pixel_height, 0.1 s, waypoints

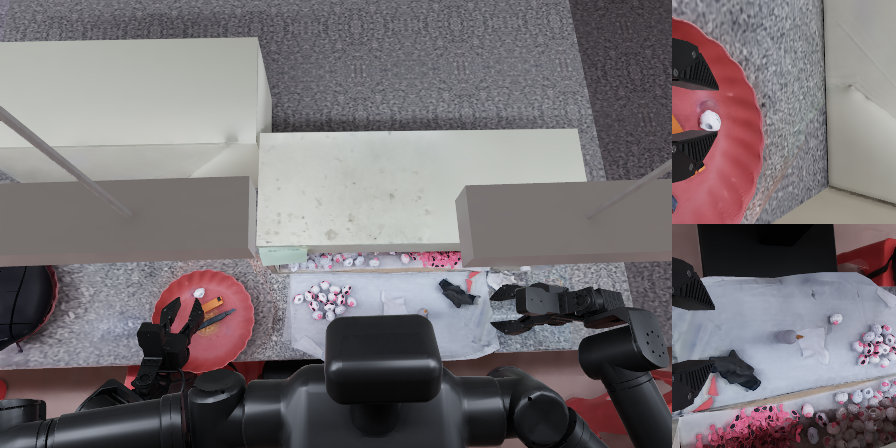R 365 1124 145, -42 91 2, 5 0 100, 49. L -363 1222 174, 3 62 78, 100 2 -5, 39. Camera 1283, 0 95 30, 100 0 0

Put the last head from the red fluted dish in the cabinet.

R498311159501500500501 L194299063501476498501
